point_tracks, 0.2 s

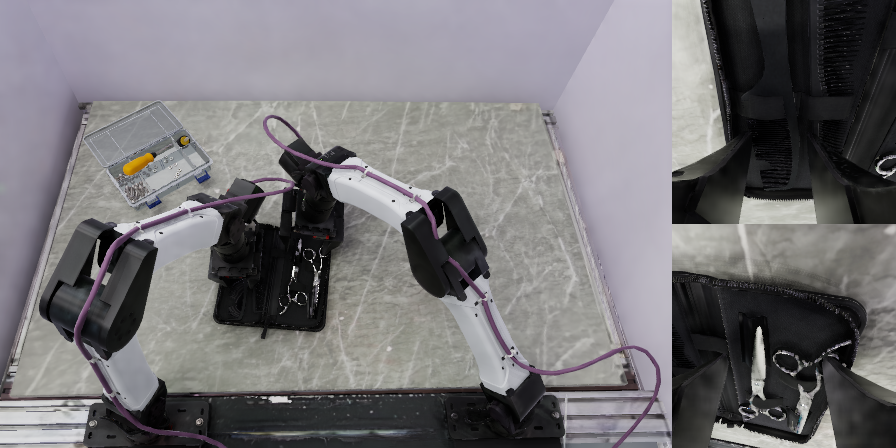R -61 43 1060, -22 42 88, 97 13 19, 71. L -189 109 1020, -2 35 94, 100 3 1, 42. Camera 960, 4 -51 -86
0: (317.3, 220.2, 0.954)
1: (283.9, 242.6, 1.052)
2: (327.8, 248.1, 1.068)
10: (228.8, 263.0, 0.908)
11: (255.2, 280.3, 1.020)
12: (223.4, 279.5, 1.020)

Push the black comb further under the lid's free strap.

0: (319.7, 227.3, 0.975)
1: (288.5, 251.5, 1.071)
2: (331.7, 256.0, 1.085)
10: (226.7, 266.5, 0.903)
11: (254.5, 286.3, 1.014)
12: (219.0, 284.9, 1.013)
